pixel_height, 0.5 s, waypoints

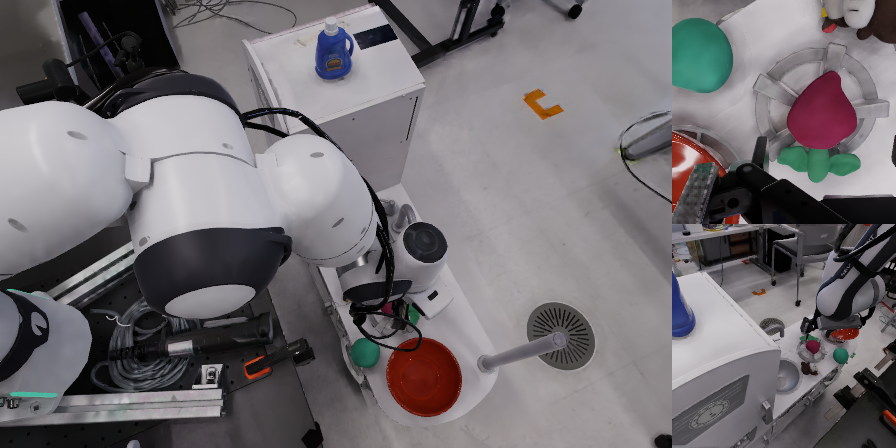R 134 949 250, -1 100 0, 10 0 99, 87. Camera 1046, 0 91 42, 100 0 0

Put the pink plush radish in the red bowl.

R394305039500503500499
